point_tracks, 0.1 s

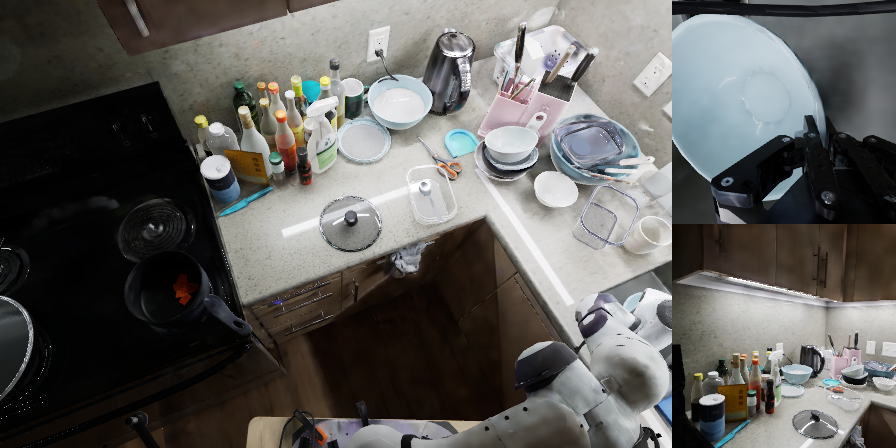R 844 312 1117, 36 36 86, -90 37 23, 6. Camera 1211, 0 -46 -89
0: (639.8, 326.1, 1.013)
1: (631.6, 330.1, 1.114)
2: (621.9, 332.8, 1.120)

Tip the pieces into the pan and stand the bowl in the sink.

0: (638.5, 326.1, 1.022)
1: (629.3, 329.9, 1.124)
2: (621.9, 332.0, 1.128)
